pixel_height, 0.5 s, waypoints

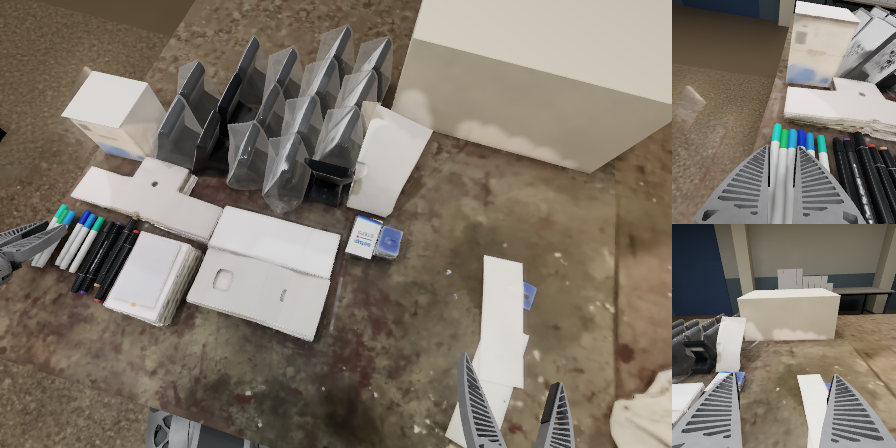R 257 486 -37, 25 37 90, 96 5 -28, 119. L -553 675 227, 22 68 70, 97 -10 -21, 33. Camera 710, 4 94 34, 100 -5 0

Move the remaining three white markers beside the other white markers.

R510377224500500500500 L054229026501500500493
